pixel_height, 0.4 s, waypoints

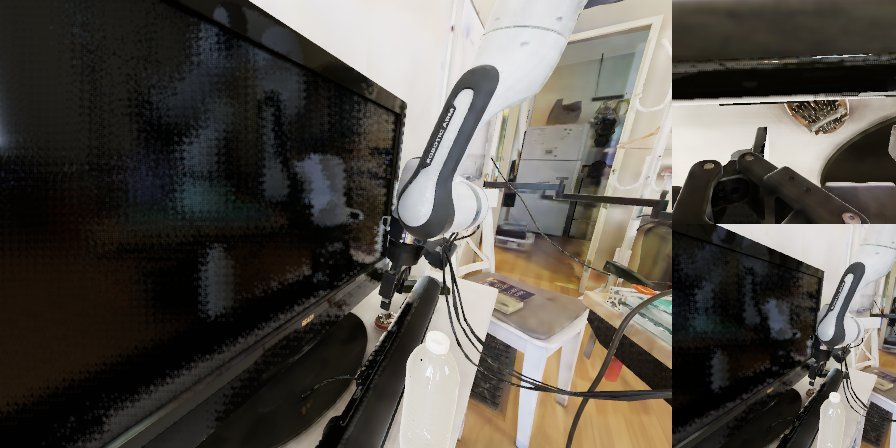R 147 331 553, -10 99 7, -54 1 -84, 88. Camera 403, 1 24 97, 100 -3 0

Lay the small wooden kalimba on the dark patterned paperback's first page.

R389321014497498496499
